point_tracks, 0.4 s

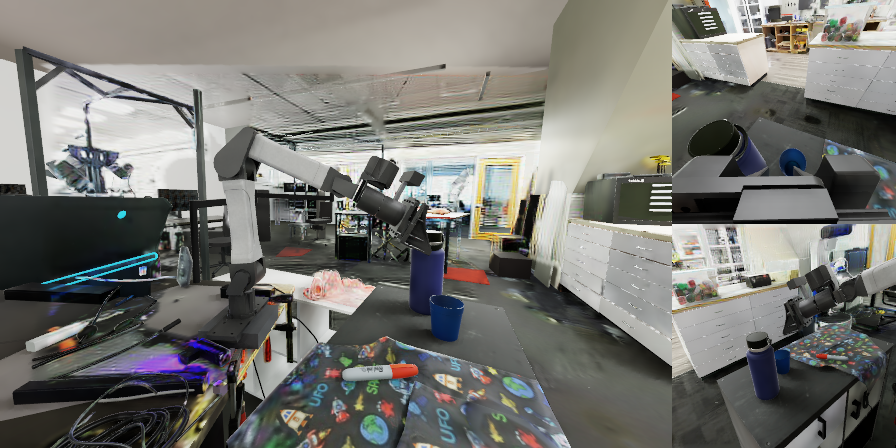R 209 59 545, 89 44 6, -3 18 -98, 36. Camera 319, 1 -99 -11
0: (378.9, 226.4, 0.538)
1: (419.3, 245.4, 0.573)
2: (427.4, 252.2, 0.517)

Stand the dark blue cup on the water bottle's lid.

0: (386.7, 246.1, 0.514)
1: (427.1, 267.7, 0.548)
2: (435.6, 277.9, 0.493)
